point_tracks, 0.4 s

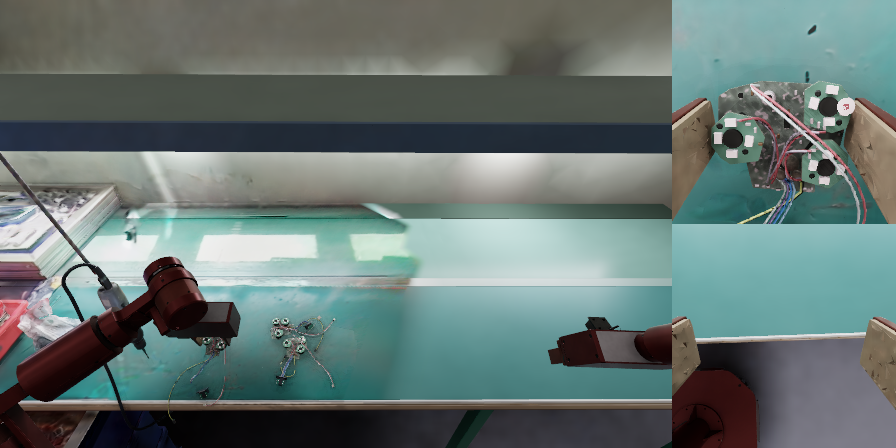R 422 231 555, 1 46 89, 100 3 -2, 74. L -275 259 721, -2 64 77, 100 0 2, 56. Base. Camera 708, 0 -79 -61
0: (636.5, 349.2, 0.448)
1: (551.9, 356.3, 0.556)
2: (607.0, 358.2, 0.554)
10: (197.4, 316.7, 0.629)
11: (231.1, 338.8, 0.722)
12: (197.2, 339.1, 0.720)
base: (0.000, 0.000, 0.000)

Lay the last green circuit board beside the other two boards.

0: (636.4, 349.1, 0.448)
1: (551.8, 356.3, 0.556)
2: (606.8, 358.2, 0.554)
10: (203.9, 319.0, 0.633)
11: (228.2, 341.7, 0.724)
12: (213.4, 340.4, 0.726)
